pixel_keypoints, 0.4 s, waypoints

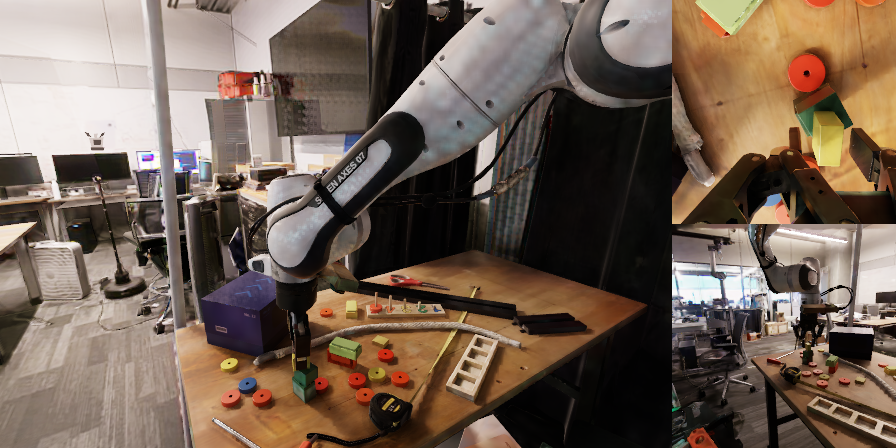R -69 254 639, 3 97 24, 24 23 -94, 37. Camera 487, -3 -97 -25

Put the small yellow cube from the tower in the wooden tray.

R462609497462680501467710492
